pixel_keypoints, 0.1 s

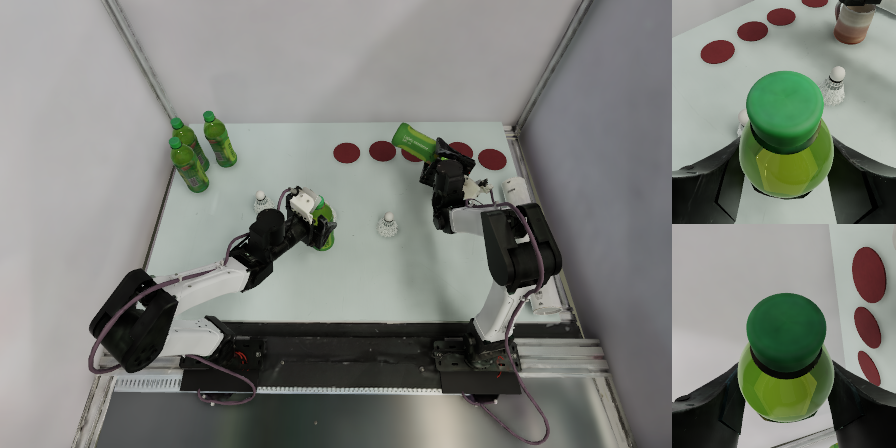R 273 -196 1007, 25 -70 67, -26 61 75, 66. L -33 -19 920, 65 -53 54, 75 56 -35, 66. Camera 939, -2 -51 -86

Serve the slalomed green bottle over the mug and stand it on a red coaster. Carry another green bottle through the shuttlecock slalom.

R598436500606385513598402483 L465530496507499503495484488
